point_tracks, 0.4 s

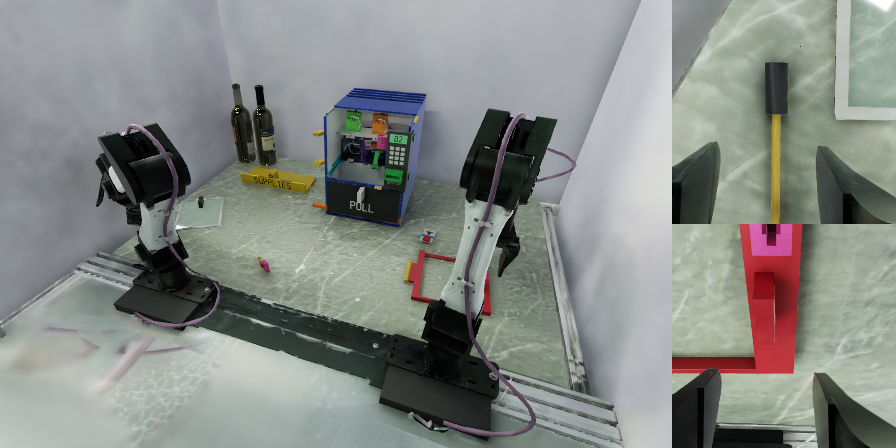R 347 98 826, 0 83 55, 96 16 -24, 41. L -509 -10 1012, -16 15 98, 98 -9 18, 44. Camera 627, 0 -82 -58
0: (501.6, 223.1, 0.759)
1: (474.3, 264.7, 0.833)
2: (502.9, 269.7, 0.818)
10: (137.4, 213.0, 0.895)
11: (165.7, 219.5, 1.018)
12: (141.0, 221.5, 1.007)

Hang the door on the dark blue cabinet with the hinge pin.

0: (501.6, 223.0, 0.760)
1: (474.4, 264.5, 0.834)
2: (502.9, 269.5, 0.819)
10: (140.4, 212.9, 0.911)
11: (167.9, 219.1, 1.034)
12: (143.6, 221.2, 1.022)
